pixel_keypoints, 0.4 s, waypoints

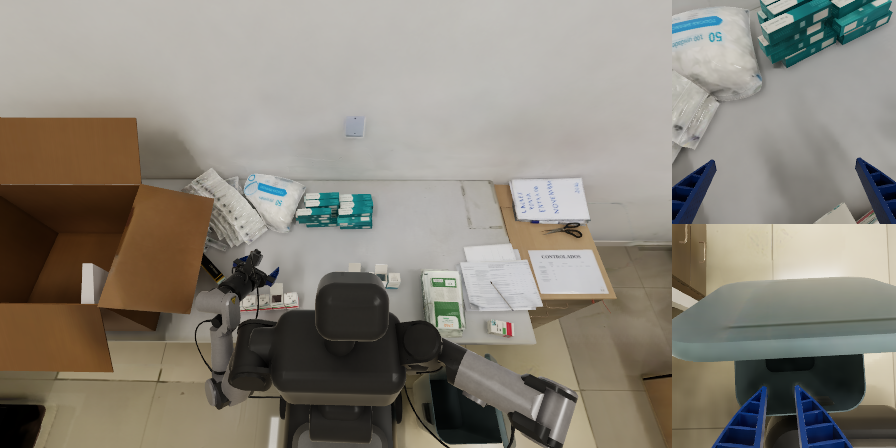R 530 578 1209, 42 44 79, 0 87 -49, 20. L -270 150 1286, 34 -34 88, 89 43 -18, 102. Camera 1429, -1 -48 -88

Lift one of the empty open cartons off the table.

R645738500647730502649753498 L424580507453592503437552511
